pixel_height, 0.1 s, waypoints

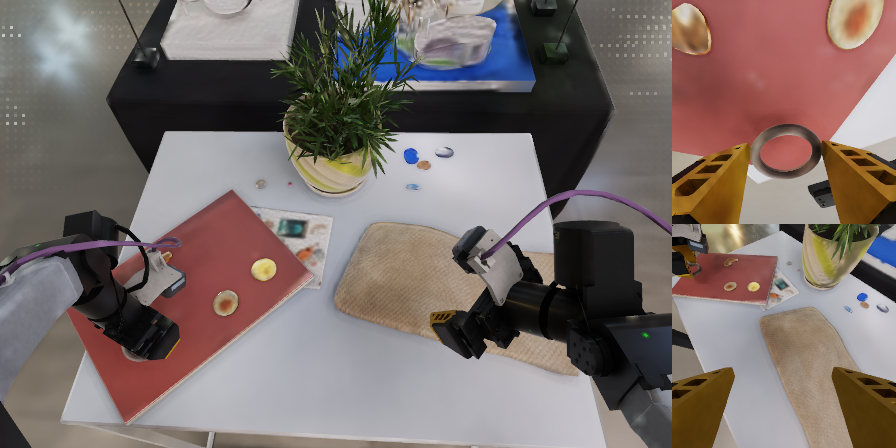R 144 545 218, -56 68 48, 66 1 75, 92. L -326 665 204, 1 100 -2, 87 -2 -48, 69. Camera 728, -3 86 51, 100 4 0

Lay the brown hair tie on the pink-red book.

R460291183499500499501 L155335029501503501493
